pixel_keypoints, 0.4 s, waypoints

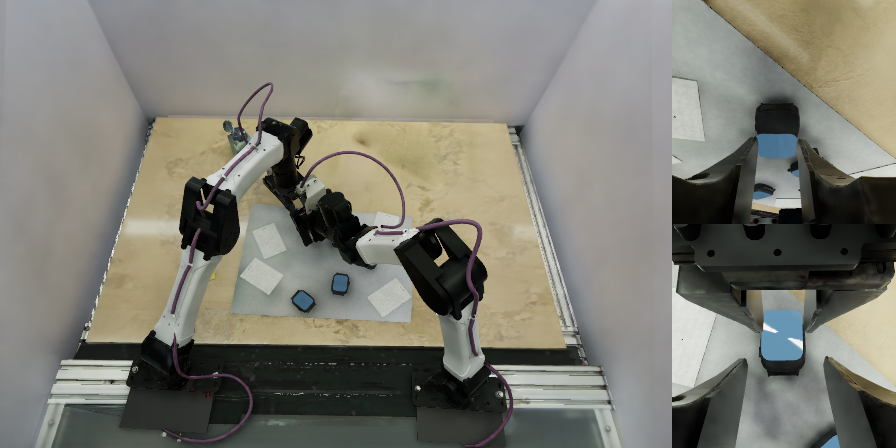R -70 -9 1072, -57 -33 75, 76 -55 33, 66. L -99 -40 1082, 1 51 86, 77 -55 32, 31. Camera 966, 2 -50 -86

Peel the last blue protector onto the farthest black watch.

R498522505458511503486481505 L460440505470473504456487505
